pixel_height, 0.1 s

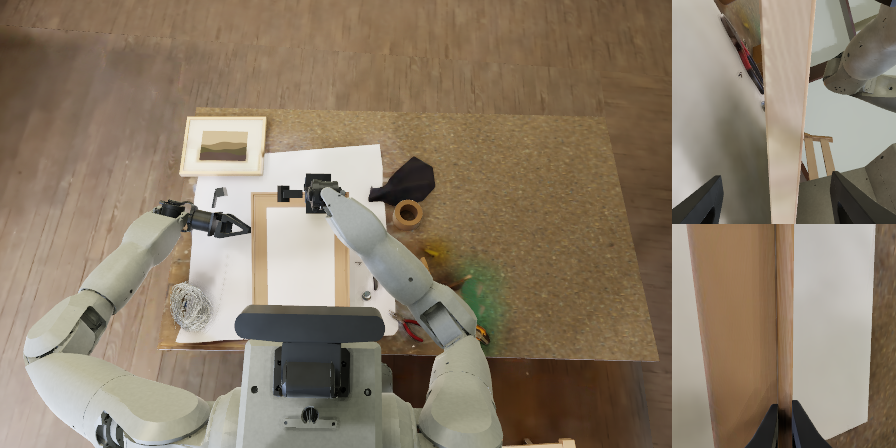R -53 1107 509, -16 89 42, 0 -42 91, 7. L -246 1167 423, 98 9 -19, 1 -91 -41, 57. Camera 1284, 0 94 35, 100 0 0

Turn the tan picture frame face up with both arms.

R315193177500500500493 L252232117501501500501
